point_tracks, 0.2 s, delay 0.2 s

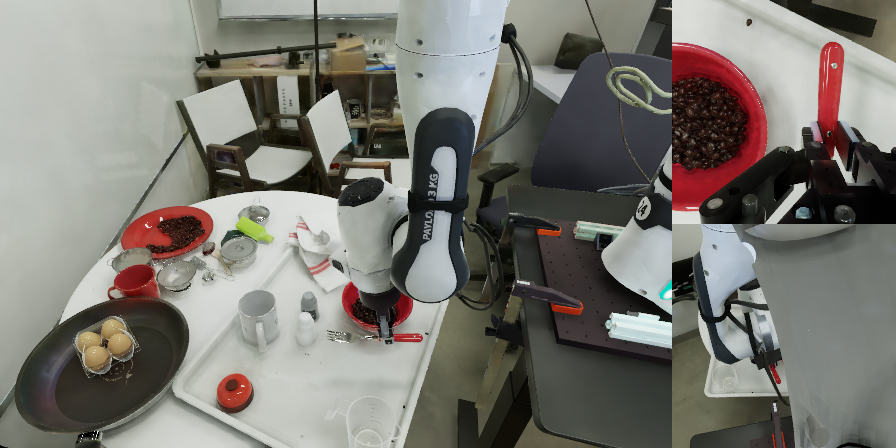R 100 216 767, 19 78 60, -1 61 -79, 13. Camera 731, 0 -80 -59
0: (379.7, 293.1, 0.696)
1: (386.3, 327.4, 0.780)
2: (387.9, 341.5, 0.754)

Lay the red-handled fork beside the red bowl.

0: (373.5, 313.8, 0.726)
1: (378.4, 348.3, 0.805)
2: (379.6, 356.9, 0.788)
